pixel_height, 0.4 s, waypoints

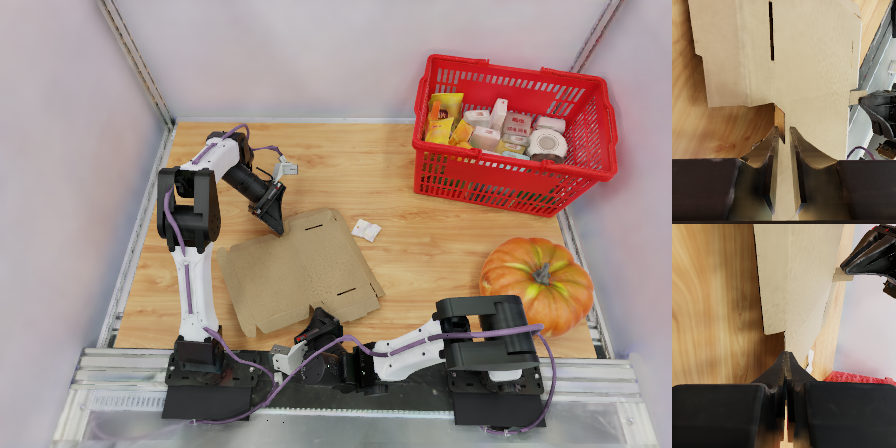R -55 889 281, -54 44 72, -5 -87 49, 1. L -153 880 500, 70 65 -31, 42 -72 -56, 11. Camera 952, -1 87 50, 100 2 0

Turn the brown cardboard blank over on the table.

R318315061500500498499 L273218092505500496499
